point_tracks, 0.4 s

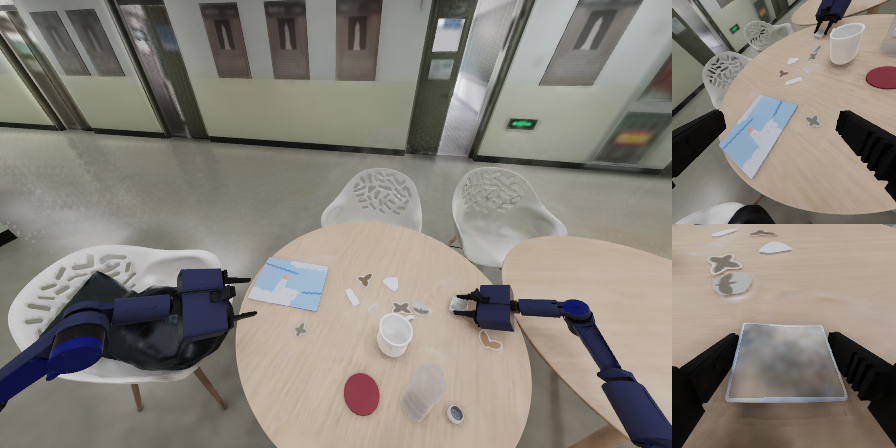R 426 278 788, -70 20 69, 51 -53 68, 63. L -225 187 586, 71 11 69, 35 80 -48, 82. Base. Camera 725, 0 -79 -61
0: (501.1, 306.4, 0.706)
1: (457.7, 314.2, 0.760)
2: (461.2, 295.8, 0.816)
10: (194.5, 303.2, 0.503)
11: (251.4, 316.9, 0.561)
12: (245.0, 278.7, 0.610)
base: (0.000, 0.000, 0.000)

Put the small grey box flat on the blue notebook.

0: (502.7, 303.9, 0.698)
1: (459.6, 307.1, 0.766)
2: (461.3, 297.9, 0.794)
10: (194.6, 303.1, 0.503)
11: (251.4, 316.8, 0.561)
12: (245.0, 278.7, 0.610)
